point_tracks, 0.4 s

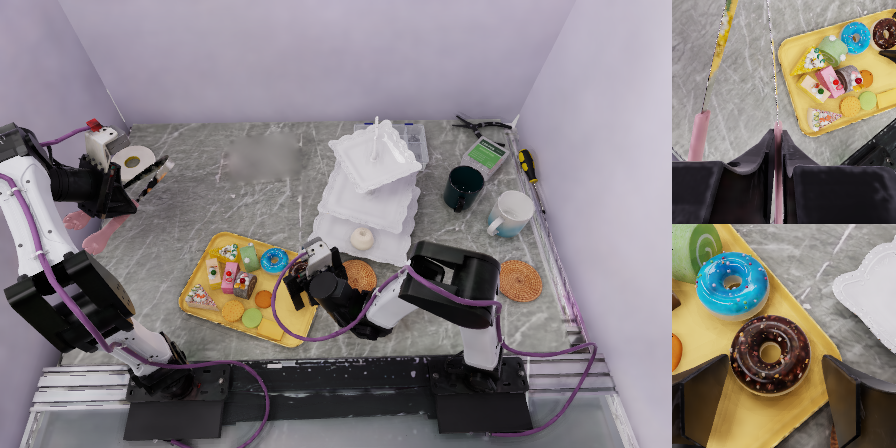R -68 119 998, -53 -45 72, 82 -48 30, 84. L -392 -36 819, 49 -3 87, 80 41 -44, 5. Camera 941, 2 -53 -85
0: (333.7, 305.4, 0.912)
1: (287.5, 286.9, 0.983)
2: (325.1, 263.8, 1.014)
10: (64.8, 204.6, 0.715)
11: (134.3, 208.0, 0.813)
12: (126.5, 202.8, 0.824)

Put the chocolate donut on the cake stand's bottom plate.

0: (331.5, 304.4, 0.914)
1: (284.4, 285.3, 0.980)
2: (322.2, 262.1, 1.014)
10: (65.0, 204.6, 0.715)
11: (133.7, 207.4, 0.815)
12: (127.5, 203.3, 0.823)
